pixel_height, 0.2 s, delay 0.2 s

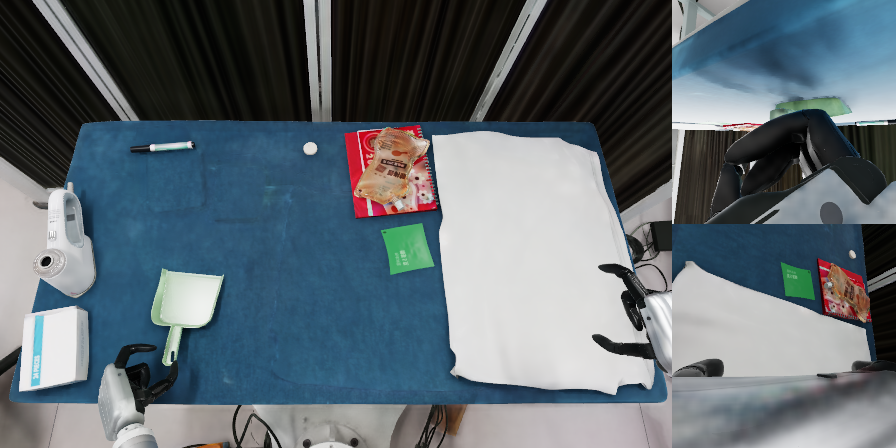R 401 651 136, -62 68 39, -4 -53 85, 100, tips -30 73 137, -36 156 139, -42 82 97, -58 80 89, -63 82 58. L -297 799 74, 46 48 75, -85 0 53, 42, tips 8 89 125, 23 123 146, 29 81 92, 42 78 76, 60 72 74. Camera 854, 0 93 38, 100 0 0

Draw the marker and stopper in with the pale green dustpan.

L166358046499494500507t500500500i500500500
